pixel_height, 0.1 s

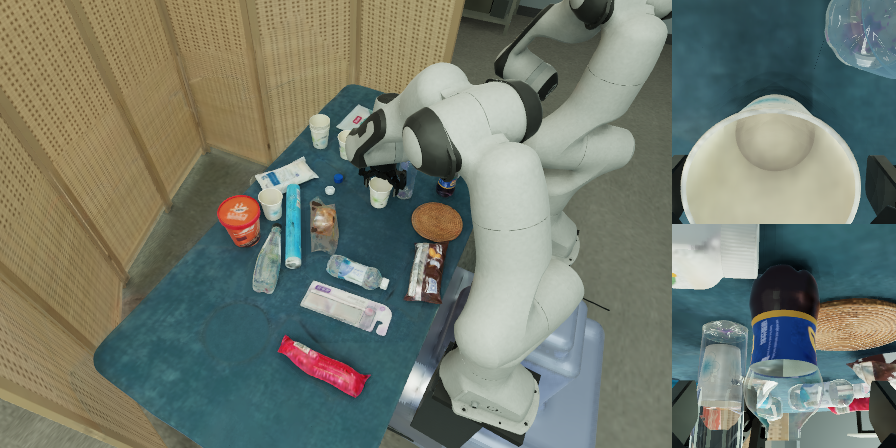R 432 873 1001, -66 57 -49, 60 0 -80, 85. L 142 931 899, 1 100 0, 89 -1 -45, 85. Camera 997, 0 78 63, 100 0 0

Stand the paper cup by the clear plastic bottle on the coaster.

R472153124 L380189061500498502501
